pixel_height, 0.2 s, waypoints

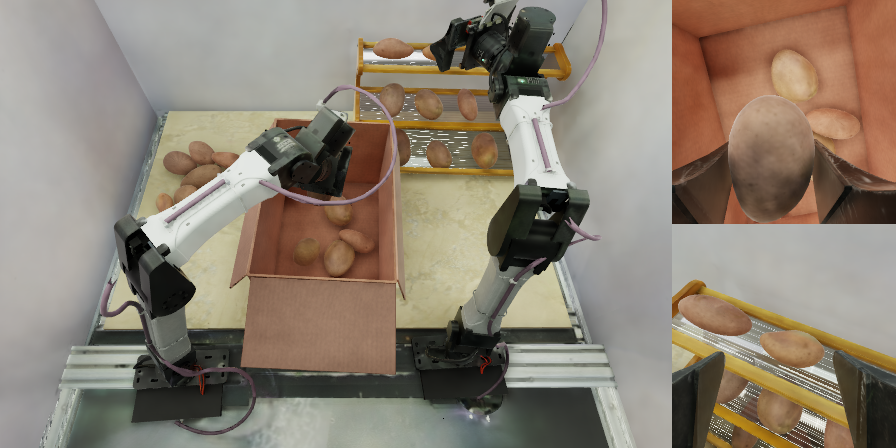R 255 484 713, -41 7 91, 91 -2 41, 88. L -25 640 452, 14 78 61, 97 2 -25, 56. Camera 859, 1 88 48, 100 -1 0

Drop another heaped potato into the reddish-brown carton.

R444046325502453505501 L333210129503492501465
